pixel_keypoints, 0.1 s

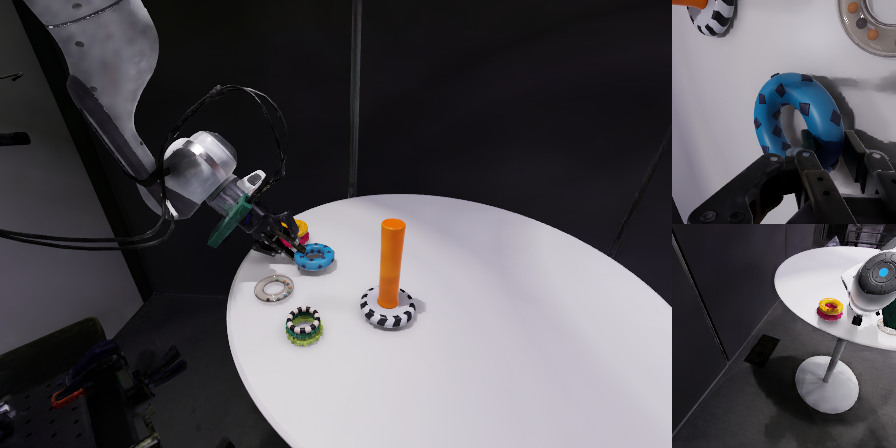R -93 69 703, 72 65 22, -67 60 43, 28. Camera 428, -2 -88 -48

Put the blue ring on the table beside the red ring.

R424498509465542520459548503
